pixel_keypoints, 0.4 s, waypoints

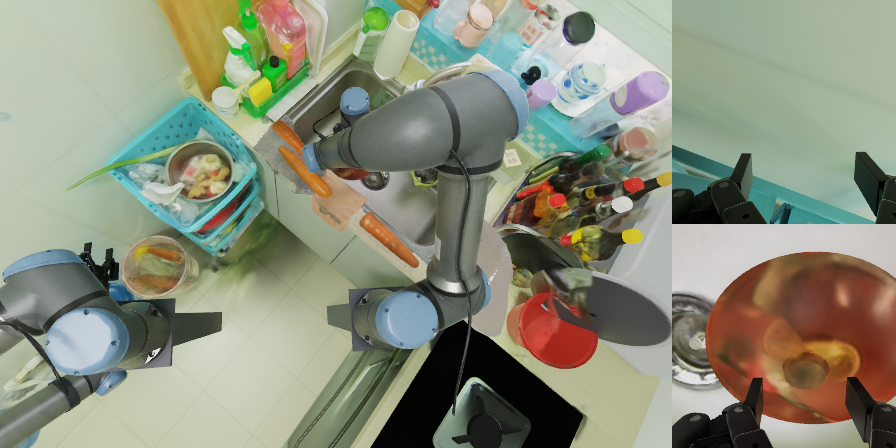R 55 -266 1158, 2 19 98, -82 -56 12, 57. L -753 74 1044, -13 -93 34, -22 -30 -93, 71. Camera 1748, 14 -25 -96

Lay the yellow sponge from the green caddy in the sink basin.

R496333382506359400486354393 L261590500253530504276539496
